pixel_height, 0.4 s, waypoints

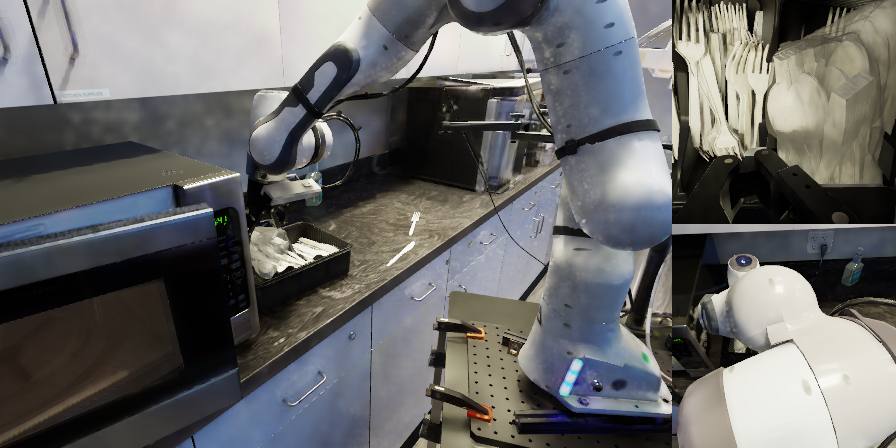R -187 389 801, -18 98 3, -68 -10 -73, 71. Camera 508, -1 39 92, 100 2 0

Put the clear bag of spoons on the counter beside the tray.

R258222173501499501460
